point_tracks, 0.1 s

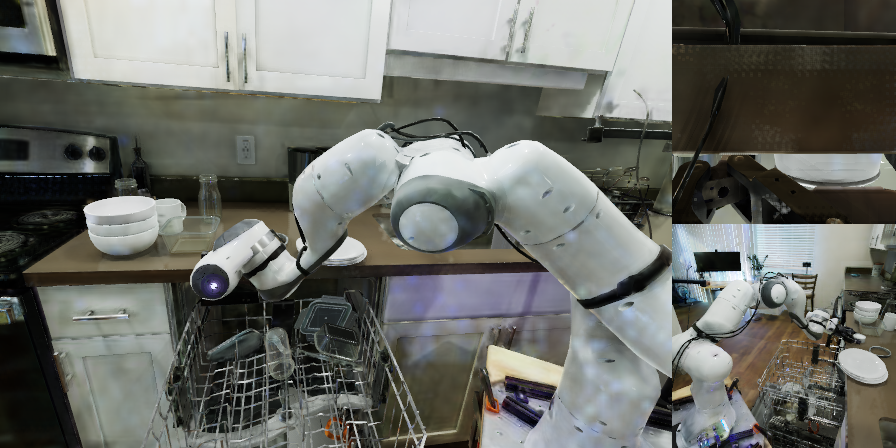R -287 81 928, -17 -7 98, -98 -1 -17, 85. Camera 419, 6 -94 -34
0: (229.0, 260.1, 0.810)
1: (254.2, 252.4, 0.937)
2: (216.1, 252.7, 0.919)

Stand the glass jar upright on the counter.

0: (228.9, 258.8, 0.808)
1: (254.3, 250.9, 0.934)
2: (216.1, 251.4, 0.917)
